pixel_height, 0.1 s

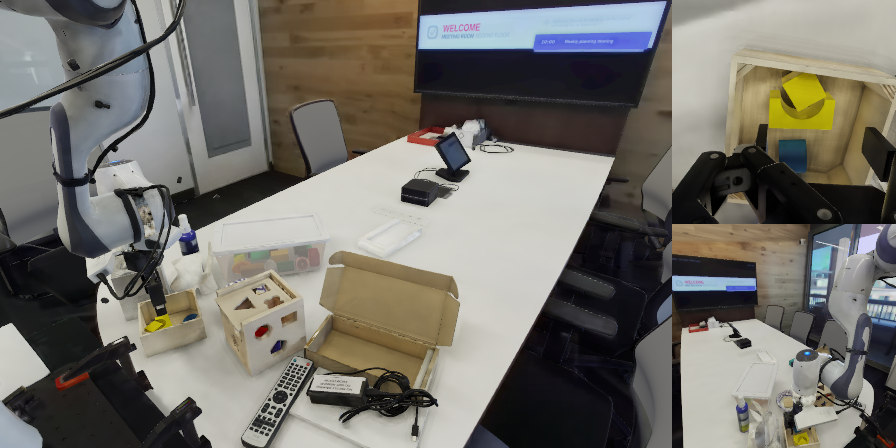R -427 552 692, 0 100 0, -55 0 84, 72. Camera 636, -1 45 89, 100 2 0

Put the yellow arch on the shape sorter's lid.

R159305082500500500501
